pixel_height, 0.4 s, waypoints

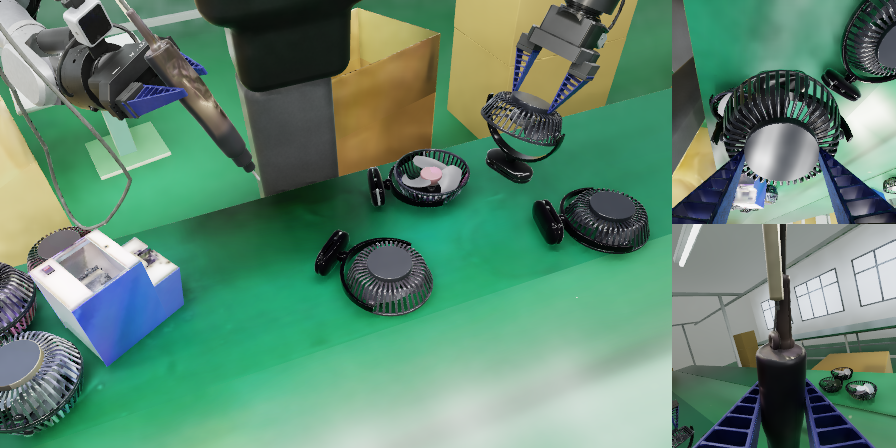R -188 290 563, 79 -30 -54, -49 23 -84, 37. L 309 494 820, -34 93 -17, 60 7 -80, 74. Camera 700, -4 68 73, 100 6 0

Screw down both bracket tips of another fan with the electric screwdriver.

R189081410500500500463 L532111176498503495459
